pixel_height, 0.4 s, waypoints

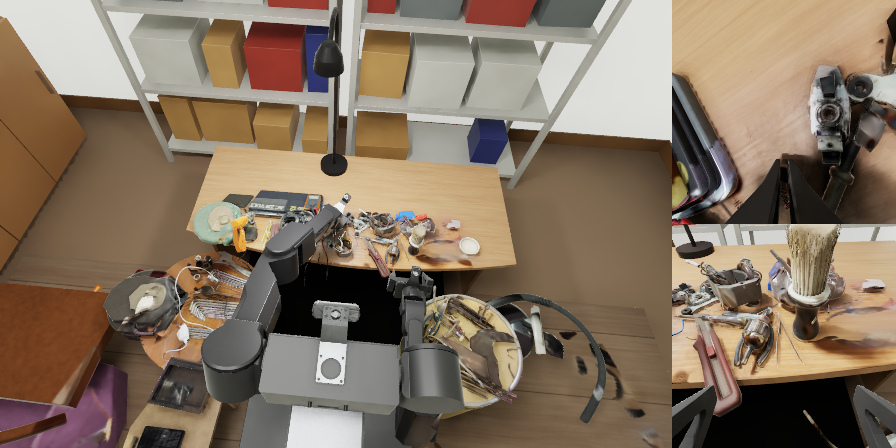R 277 1205 603, 8 39 92, 100 3 -10, 99. L 18 1261 862, 7 88 46, 80 22 -55, 6. Camera 1283, 2 83 56, 100 -2 0

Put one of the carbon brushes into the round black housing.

L336217036502502498497
